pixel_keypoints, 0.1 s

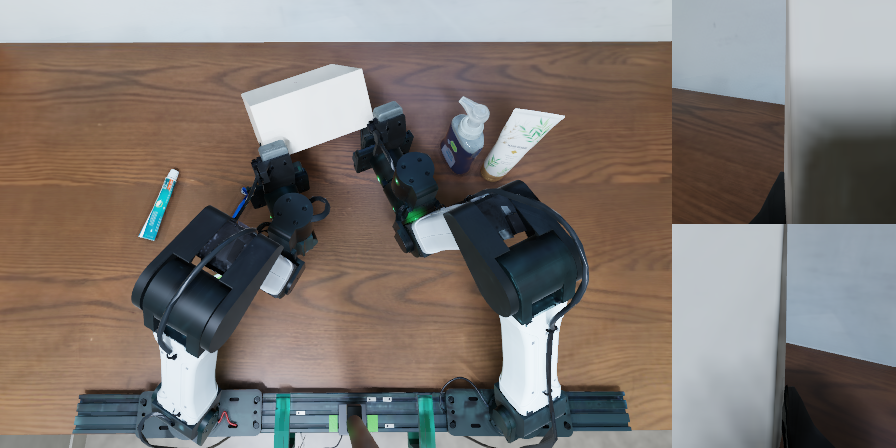R 49 -196 770, -39 -87 30, 92 -37 13, 3. L -125 -131 751, -37 -87 32, 93 -35 13, 3. Camera 788, 0 -32 -95

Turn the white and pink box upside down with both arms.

R557430520524351524534347523 L456485520438396521429401521
